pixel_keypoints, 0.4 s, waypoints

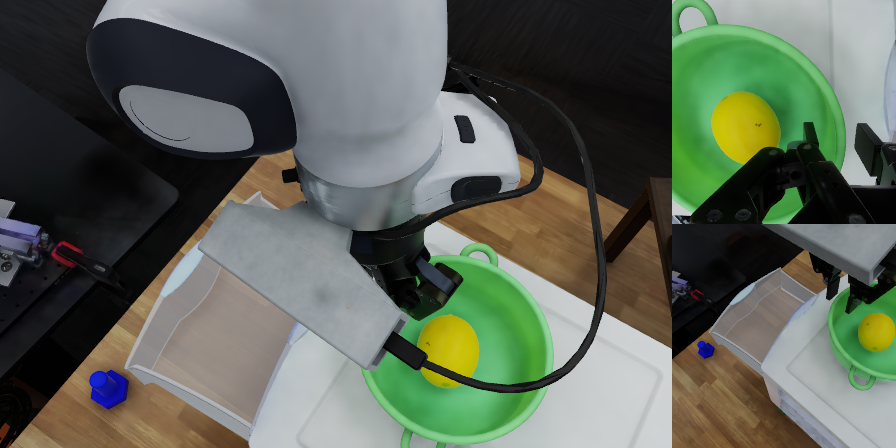R 38 60 559, 10 54 83, -78 -48 41, 36. Camera 873, 0 -48 -88

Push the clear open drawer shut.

R509405424554575434494519440
